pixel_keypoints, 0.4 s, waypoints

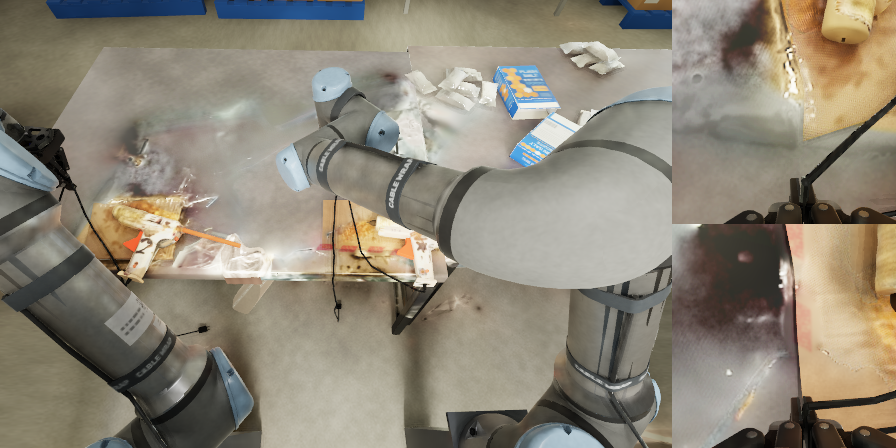R 24 -103 879, 11 52 85, -7 85 -51, 5. L -699 -100 864, 10 52 85, -7 85 -51, 5. Camera 1423, 1 -51 -86

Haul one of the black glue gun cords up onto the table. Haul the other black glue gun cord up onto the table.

R508394560510435551510442556 L222392562254442558258435552
